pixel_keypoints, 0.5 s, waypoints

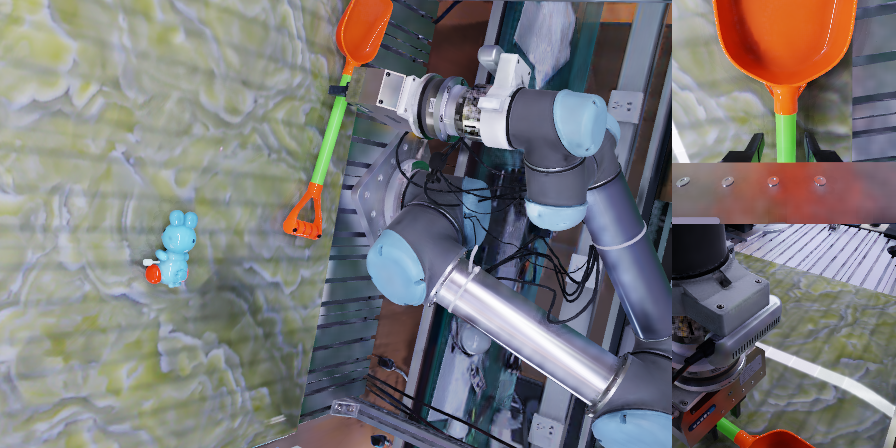R 13 -194 1010, -79 -21 57, 55 17 82, 39. Camera 634, 79 20 -57

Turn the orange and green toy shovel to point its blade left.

R574321502504306518511312487
